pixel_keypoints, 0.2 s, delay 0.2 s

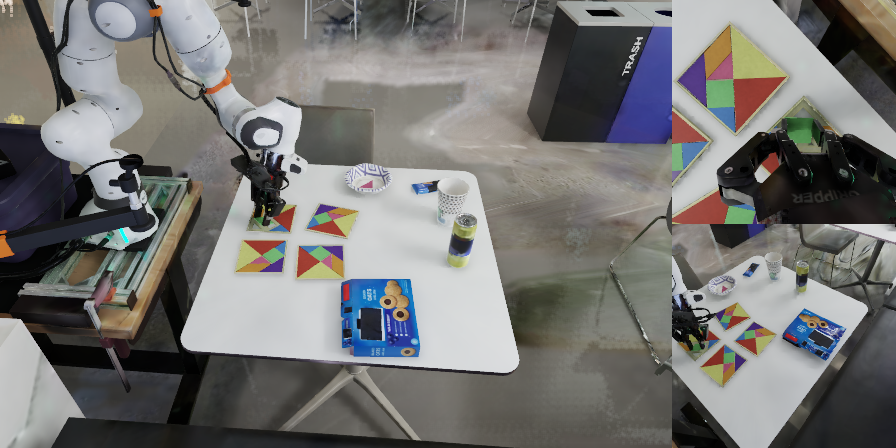R -211 -16 1386, -26 86 44, -65 -49 58, 41. Camera 920, 0 -76 -65

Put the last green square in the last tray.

R439437501436499503426485500
